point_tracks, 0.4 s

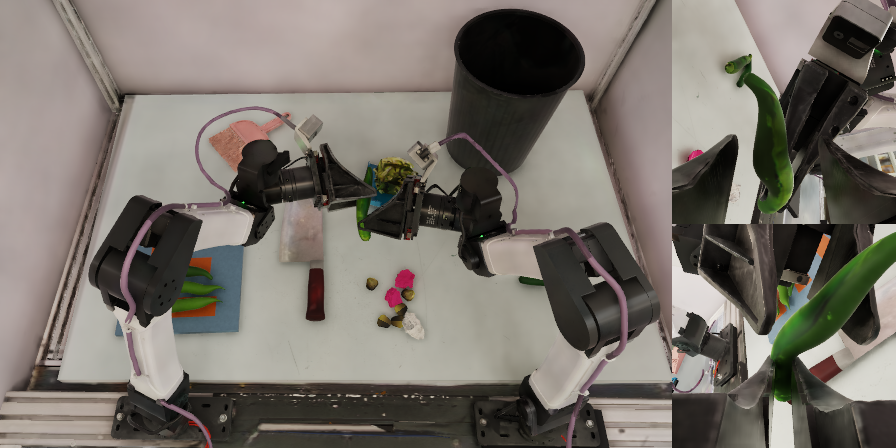R 53 -5 926, -97 -16 18, 21 -25 95, 10. L 51 -53 935, 98 -17 14, 11 -14 -98, 58. Camera 968, -2 -51 -86
0: (436.5, 232.2, 0.905)
1: (365.2, 223.0, 0.912)
2: (367.9, 218.8, 0.940)
10: (297.5, 204.7, 0.919)
11: (369.3, 188.8, 0.897)
12: (361.8, 197.4, 0.974)

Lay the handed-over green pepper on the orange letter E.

0: (436.5, 232.2, 0.905)
1: (365.6, 222.2, 0.917)
2: (367.5, 219.4, 0.936)
10: (298.4, 204.7, 0.922)
11: (368.8, 190.2, 0.911)
12: (363.4, 196.6, 0.966)
